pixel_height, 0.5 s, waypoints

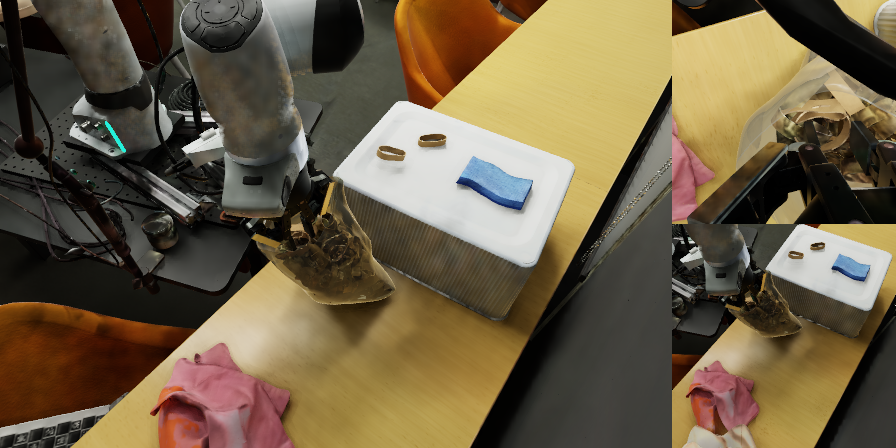R -55 504 371, 11 99 7, 79 -13 60, 30. Camera 683, 0 79 62, 100 0 0

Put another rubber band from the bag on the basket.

R301239171500500500501
